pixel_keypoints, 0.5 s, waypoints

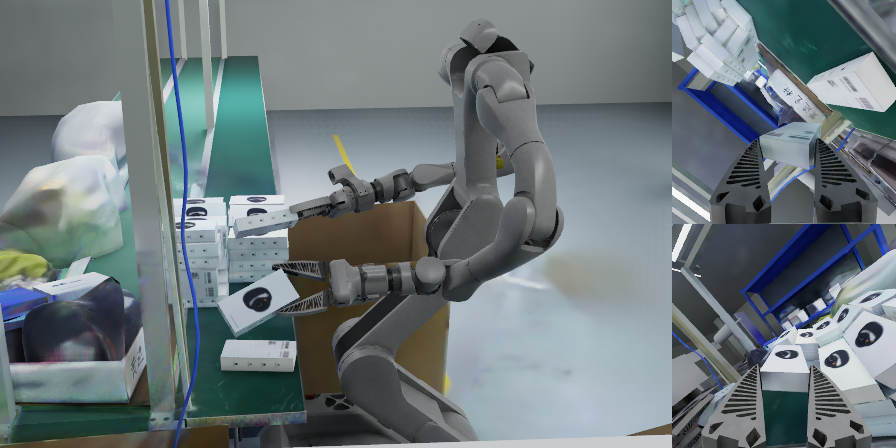R -121 -26 2064, -90 25 -37, -29 28 91, 86. L -124 145 1713, -99 8 -11, 12 89 -44, 97. Camera 896, 0 -94 -34

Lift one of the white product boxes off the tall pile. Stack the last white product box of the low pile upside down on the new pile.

R495474496459481502453499481 L499587501446615526445572475
